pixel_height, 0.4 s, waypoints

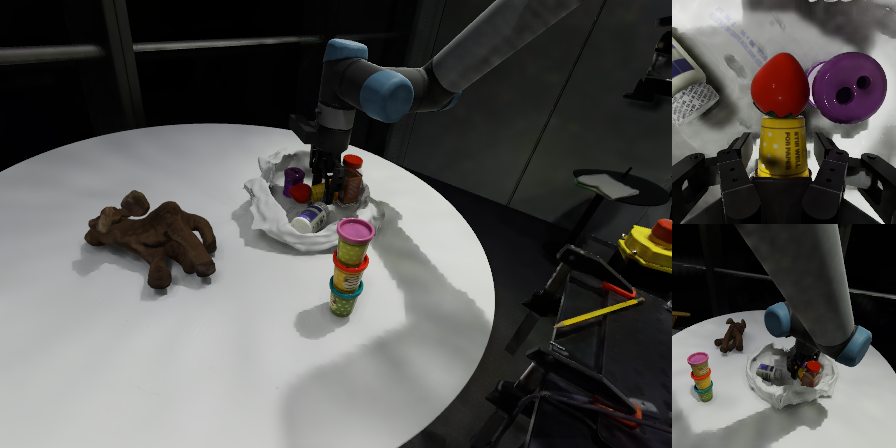R 27 391 697, -3 100 -2, -43 0 90, 56. Camera 420, 8 56 82, 99 -15 0

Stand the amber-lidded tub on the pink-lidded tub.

R323187038500500500445
